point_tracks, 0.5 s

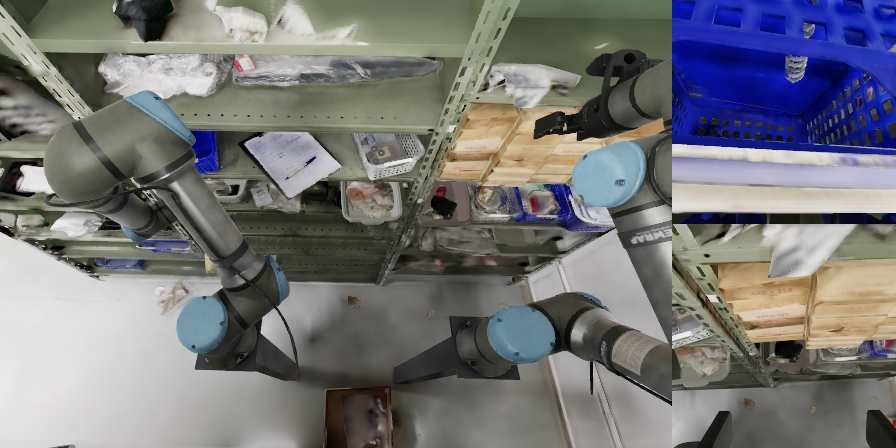R 474 -190 695, 1 0 100, 100 5 -1, 88. L -554 -284 1104, -33 -49 81, -92 36 -16, 35. Camera 1442, -1 -48 -88
0: (601.6, 117.2, 0.575)
1: (531.2, 134.4, 0.696)
2: (581.5, 136.7, 0.695)
10: (171.1, 151.7, 1.008)
11: (165.8, 143.4, 1.100)
12: (181.9, 138.2, 1.109)

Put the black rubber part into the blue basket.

10: (196.1, 165.8, 0.916)
11: (187.6, 155.2, 1.008)
12: (202.0, 145.0, 1.007)
